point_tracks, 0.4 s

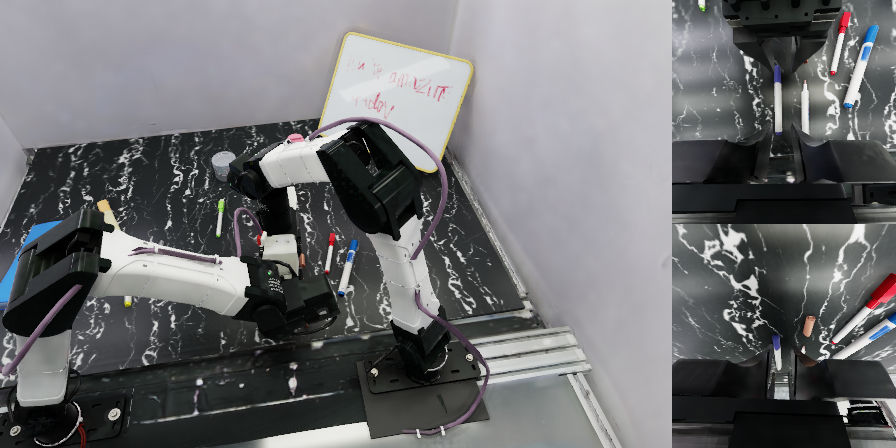R -109 82 910, 2 62 78, 99 -10 5, 29. L -101 153 832, -8 -13 99, 100 -6 8, 30. Camera 765, 0 -67 -75
0: (276.0, 227.7, 0.816)
1: (271.6, 264.6, 0.909)
2: (295.4, 262.1, 0.911)
10: (280.2, 327.8, 0.713)
11: (295.9, 303.6, 0.834)
12: (269.5, 305.5, 0.830)

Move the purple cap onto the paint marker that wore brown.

0: (274.0, 232.5, 0.823)
1: (268.5, 267.3, 0.917)
2: (292.3, 265.2, 0.920)
10: (278.3, 329.3, 0.732)
11: (294.1, 305.6, 0.853)
12: (267.9, 307.7, 0.849)
